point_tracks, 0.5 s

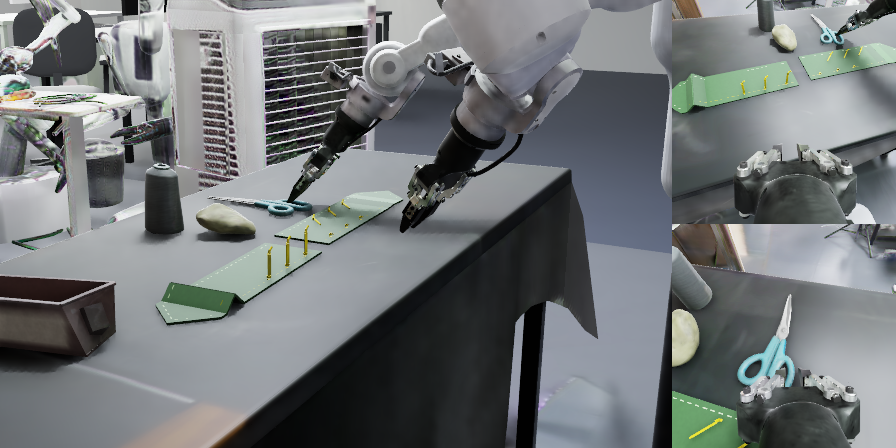R -79 -49 1631, -59 75 30, 19 -23 96, 20. L 98 0 1175, -39 64 66, 69 -27 67, 21. Camera 433, 0 -96 -28
0: (331.5, 146.7, 1.595)
1: (290.4, 199.7, 1.612)
2: (295.6, 195.4, 1.650)
10: (452.8, 161.8, 1.096)
11: (419.7, 220.1, 1.189)
12: (399.8, 228.7, 1.162)

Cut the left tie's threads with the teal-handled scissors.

0: (330.2, 148.5, 1.595)
1: (290.9, 200.7, 1.621)
2: (293.5, 198.5, 1.640)
10: (452.8, 161.8, 1.096)
11: (419.7, 220.0, 1.189)
12: (399.9, 228.6, 1.162)
